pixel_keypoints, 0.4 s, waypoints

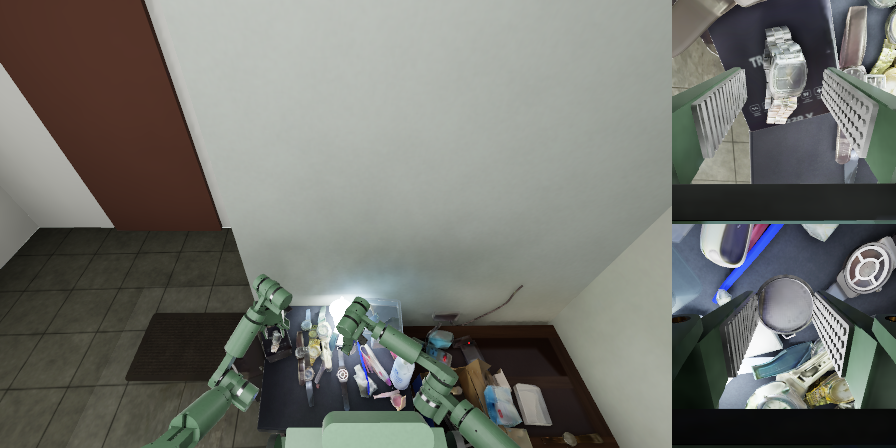R 57 485 1219, -6 68 73, -57 58 -59, 39. L -235 424 1193, -2 71 71, 99 -6 9, 54. Camera 1280, 2 -71 -71

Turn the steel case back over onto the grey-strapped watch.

R514677488505696473501711469 L435641500450663500428665500
